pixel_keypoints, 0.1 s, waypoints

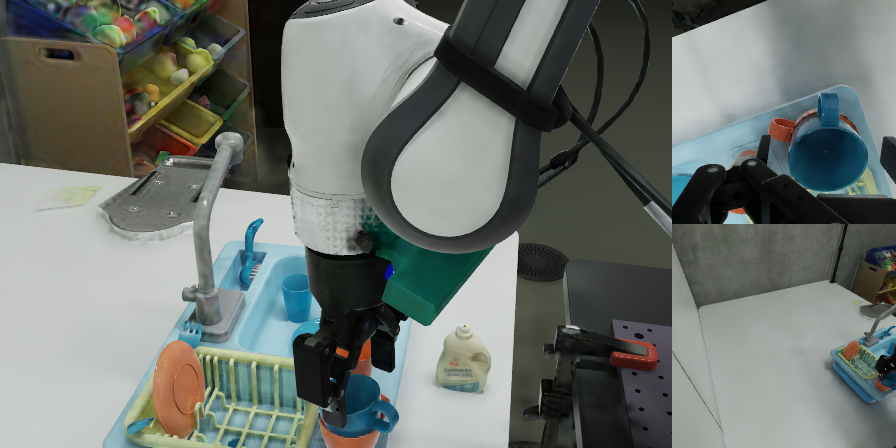R 22 150 661, 6 87 49, -55 44 -71, 80. Camera 640, 0 -86 -51

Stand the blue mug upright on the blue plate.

R510591511544707512483812507
